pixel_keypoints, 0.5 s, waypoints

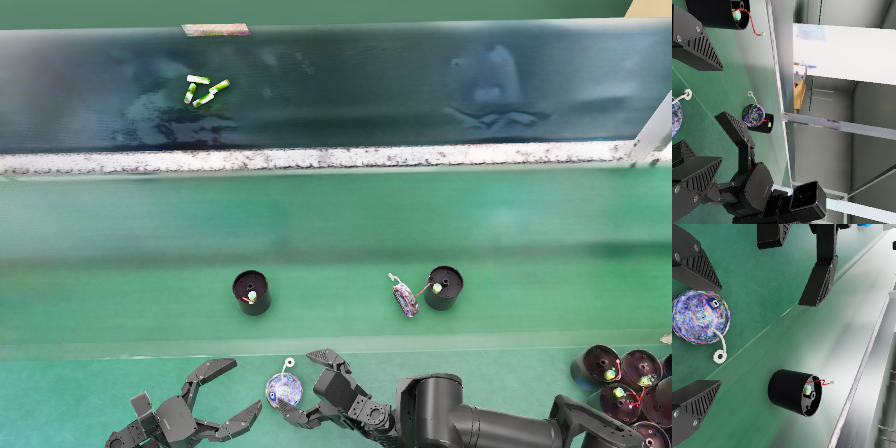R -84 305 1154, -69 -9 72, 52 -76 40, 96. L -158 290 1084, 83 -44 36, 56 64 -52, 93. Camera 1210, 0 -48 -88

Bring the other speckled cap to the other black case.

R488773501429783499465704502 L346795497421778492390704497
